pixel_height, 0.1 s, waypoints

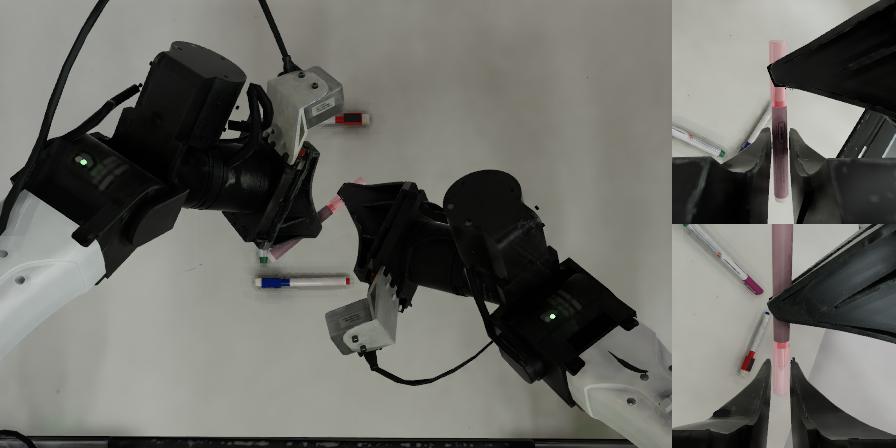R 12 595 132, -83 49 27, -36 -84 42, 12. L -30 590 117, 70 71 9, 56 -47 -68, 10. Camera 736, 0 98 18, 100 0 0

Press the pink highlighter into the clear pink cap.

R334231145498491504488 L321193168509500494490
